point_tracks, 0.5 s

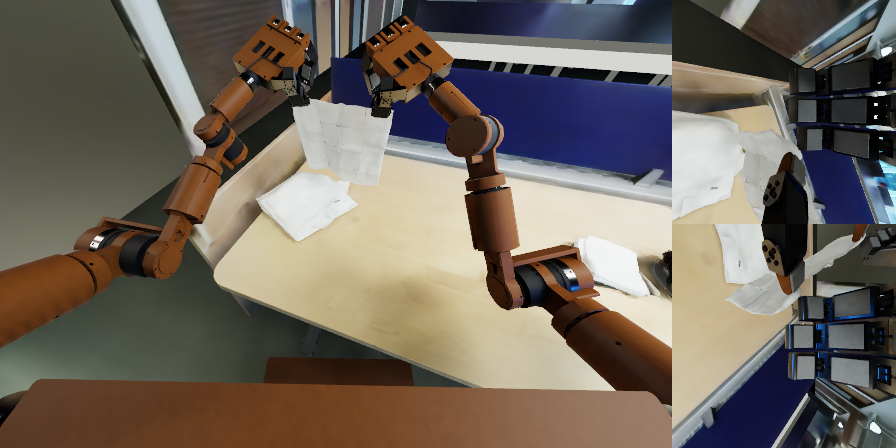R 117 -326 628, 6 38 92, -33 88 -34, 8, tips -135 -60 124, -119 -79 110, -85 -96 110, -65 -123 100. L -95 -377 674, 6 37 93, -20 -91 37, 8, tips -134 69 120, -116 86 109, -83 103 107, -59 126 100. Base. Head 0 49. Camera 645, -1 -67 -74
0: (384.6, 59.8, 0.517)
1: (380.1, 101.7, 0.633)
2: (377.3, 108.9, 0.624)
3: (-0.135, -0.060, 0.124)
4: (-0.119, -0.079, 0.110)
5: (-0.085, -0.096, 0.110)
6: (-0.065, -0.123, 0.100)
10: (294.8, 52.8, 0.562)
11: (303.2, 92.8, 0.679)
12: (304.6, 99.5, 0.668)
13: (-0.134, 0.069, 0.120)
14: (-0.116, 0.086, 0.109)
15: (-0.083, 0.103, 0.107)
16: (-0.059, 0.126, 0.100)
base: (0.000, 0.000, 0.000)
head: (0.000, 0.849)

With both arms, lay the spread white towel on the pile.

0: (384.7, 59.8, 0.518)
1: (380.1, 101.9, 0.633)
2: (377.4, 108.8, 0.624)
4: (-0.120, -0.080, 0.110)
5: (-0.085, -0.097, 0.110)
10: (294.7, 52.7, 0.562)
11: (303.2, 92.9, 0.679)
12: (304.6, 99.4, 0.668)
14: (-0.116, 0.087, 0.109)
16: (-0.059, 0.127, 0.101)
base: (0.018, 0.017, 0.037)
head: (0.000, 0.847)
